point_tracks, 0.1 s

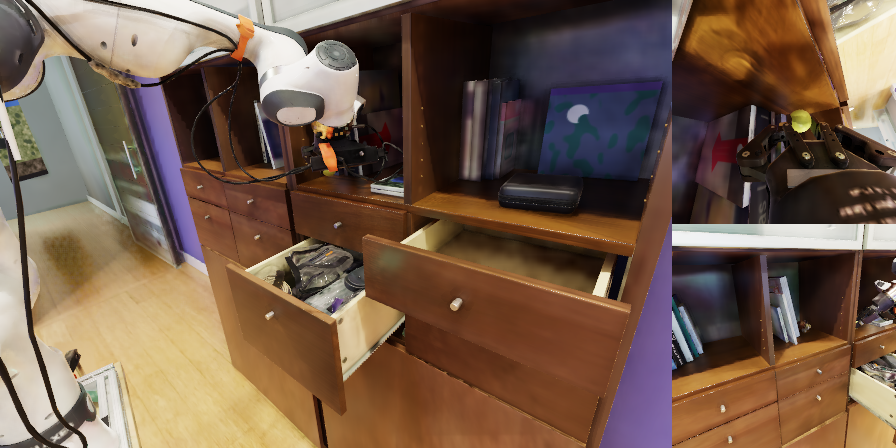R -18 -146 851, -5 38 92, -98 16 -12, 36. Camera 571, -9 -92 -37
0: (330.7, 139.2, 0.741)
1: (339.5, 166.3, 0.855)
2: (318.3, 169.3, 0.848)

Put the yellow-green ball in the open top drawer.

0: (324.8, 124.2, 0.665)
1: (332.4, 160.6, 0.772)
2: (323.7, 161.3, 0.772)
